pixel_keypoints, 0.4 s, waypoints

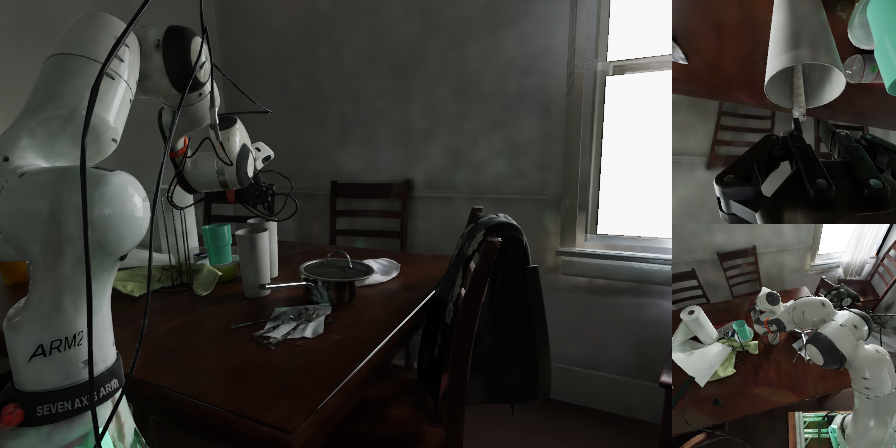R -231 -56 1369, 12 56 82, -99 2 13, 28. Camera 430, -5 -98 -20

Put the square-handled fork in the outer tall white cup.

R408413452429460443416467437
